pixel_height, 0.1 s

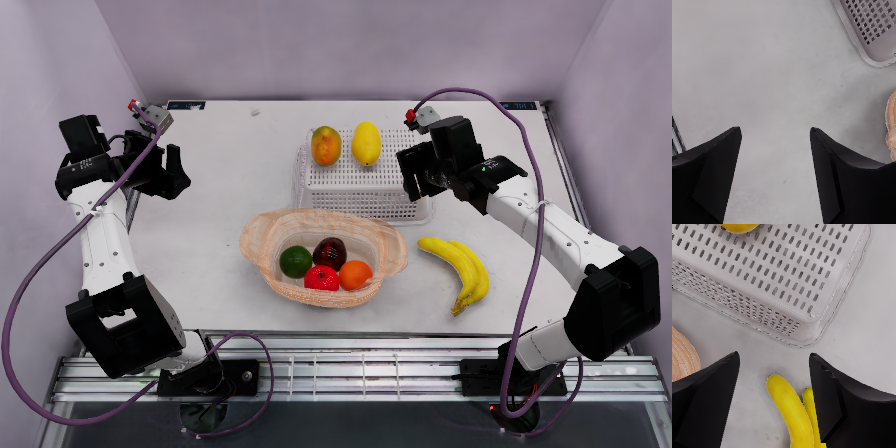R 157 736 559, -30 66 69, 90 -5 44, 57. L -338 694 545, 34 59 73, 91 -1 -42, 59. Camera 933, -2 85 52, 100 2 0

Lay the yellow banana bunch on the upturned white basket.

R429192189506480495496 L173175239
